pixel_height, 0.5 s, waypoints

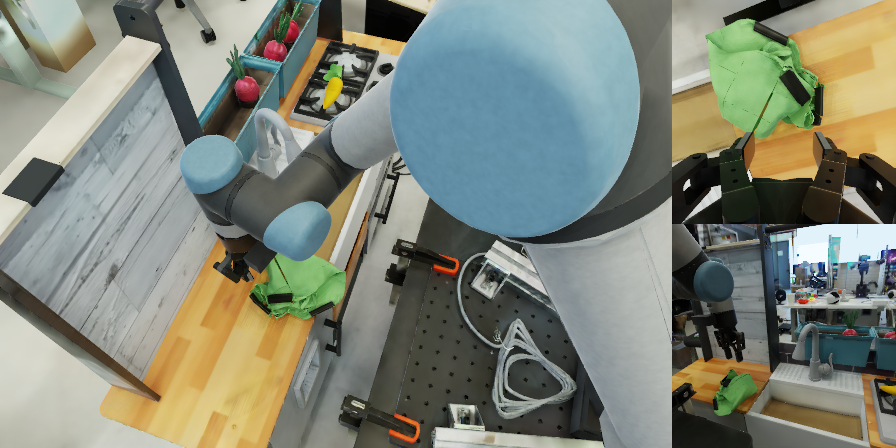R -135 744 414, 7 100 7, -58 10 -81, 52. Camera 1227, 0 83 55, 100 0 0

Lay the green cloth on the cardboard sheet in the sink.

R249286449513550486499
